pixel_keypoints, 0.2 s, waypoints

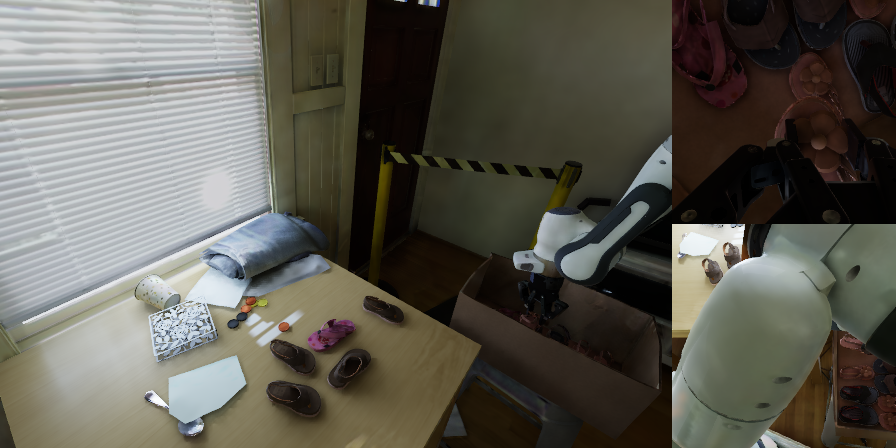R 592 275 966, 6 90 44, 41 38 -83, 38. Camera 754, 3 -85 -52

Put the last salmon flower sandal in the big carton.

R697593537685634524691640558
